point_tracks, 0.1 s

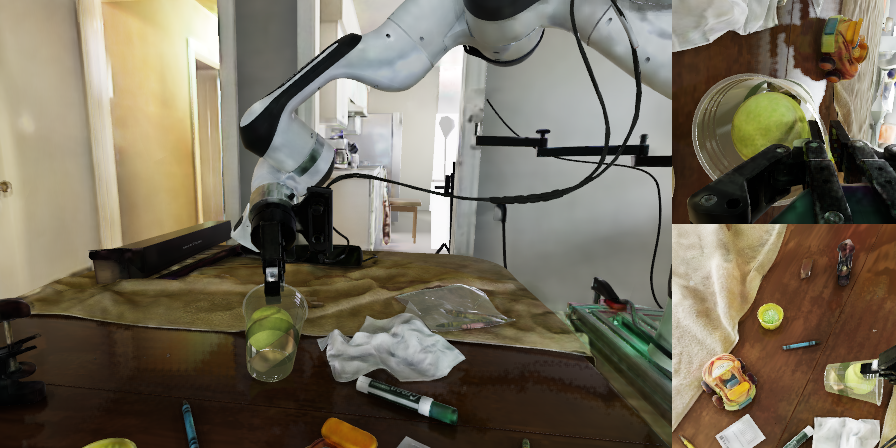R -88 95 543, 12 62 -78, 1 -78 -62, 13. Camera 283, 0 -99 -17
0: (273.7, 236.7, 0.636)
1: (274.0, 299.9, 0.553)
2: (271.9, 284.2, 0.533)

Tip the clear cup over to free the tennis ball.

0: (273.4, 236.3, 0.635)
1: (273.9, 299.9, 0.552)
2: (271.7, 283.9, 0.531)
